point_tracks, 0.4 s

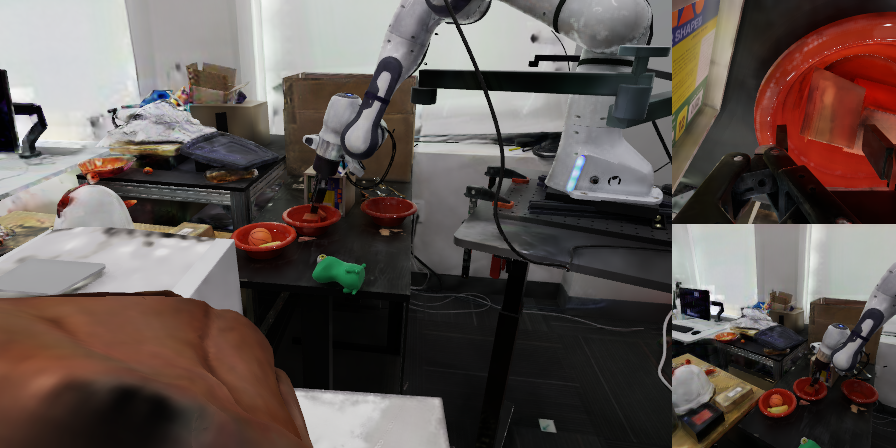R -66 -58 1378, -27 84 47, 6 50 -86, 58. Camera 558, 0 -92 -39
0: (324.4, 169.5, 1.321)
1: (314.2, 199.1, 1.411)
2: (314.6, 211.0, 1.344)

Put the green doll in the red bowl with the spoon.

0: (331.6, 149.1, 1.267)
1: (321.4, 181.4, 1.358)
2: (321.7, 192.9, 1.289)
